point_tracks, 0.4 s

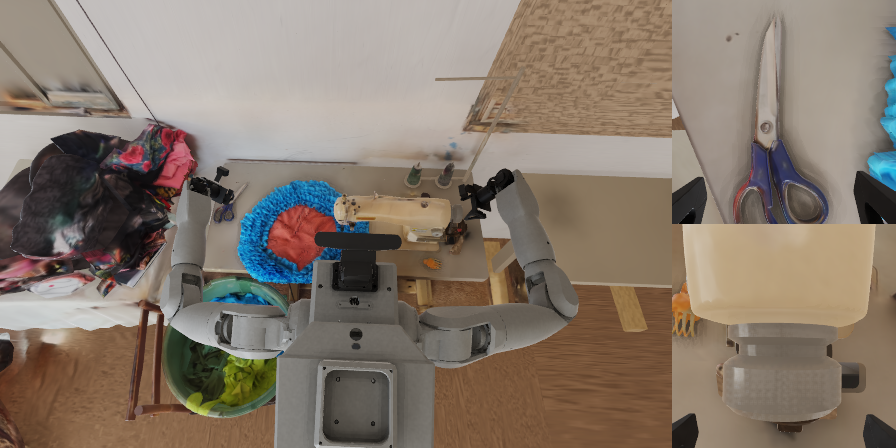R 502 -60 1463, -43 44 79, 4 -87 50, 86. L -470 -126 1593, 20 3 98, 89 42 -19, 76. Camera 1474, 1 -47 -88
0: (488.8, 193.1, 1.369)
1: (467.5, 220.3, 1.437)
2: (463.8, 197.2, 1.490)
10: (209.5, 190.8, 1.476)
11: (234.0, 198.7, 1.584)
12: (215.1, 189.5, 1.603)

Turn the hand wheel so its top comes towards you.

0: (484.1, 196.9, 1.389)
1: (463.1, 223.7, 1.456)
2: (459.5, 200.5, 1.510)
10: (209.5, 190.8, 1.475)
11: (234.1, 198.8, 1.584)
12: (215.0, 189.5, 1.602)
